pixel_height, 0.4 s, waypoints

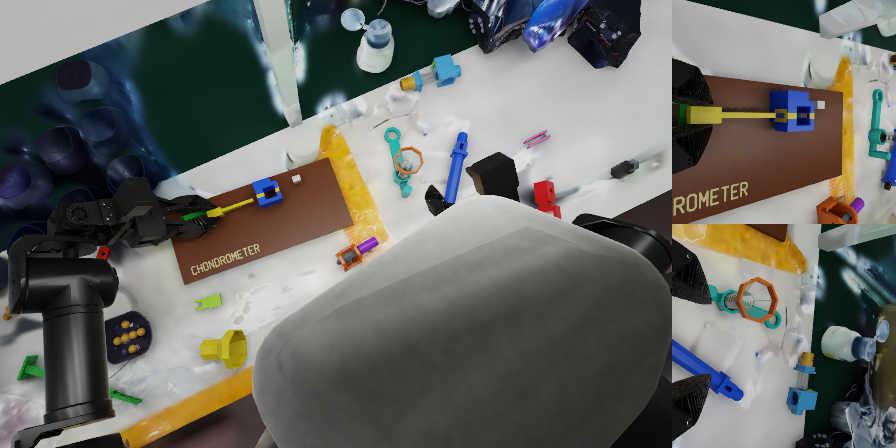R 201 750 234, -21 72 66, 90 -13 42, 64. L -239 839 191, 67 70 24, 34 0 -94, 16. Camera 873, 0 98 20, 100 0 0

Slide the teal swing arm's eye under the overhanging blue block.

R416192076499525514501 L213214034500500500484
